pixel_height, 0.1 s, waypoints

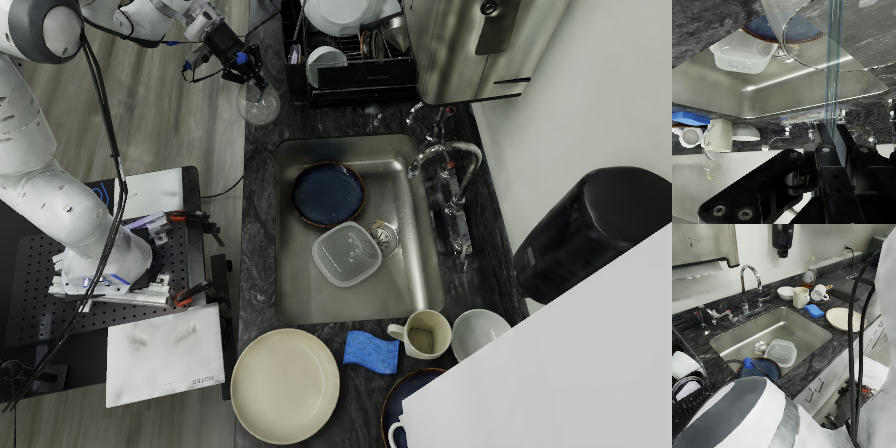R -199 820 815, 66 56 -50, 60 1 80, 8. Camera 974, -1 89 45, 100 1 0

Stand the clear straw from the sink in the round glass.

R262087135501499502492
